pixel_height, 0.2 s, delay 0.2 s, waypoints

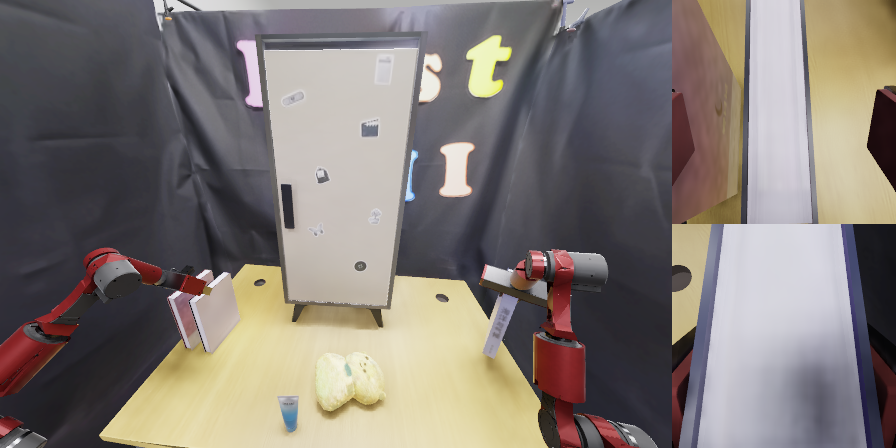R 527 475 542, 42 74 53, 79 -1 -62, 34. L -438 493 584, 17 77 62, 96 0 -27, 64. Base. Camera 755, 0 41 91, 100 -1 0

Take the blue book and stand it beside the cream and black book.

R513295285501501500466 L198288266499499500499 B500500500
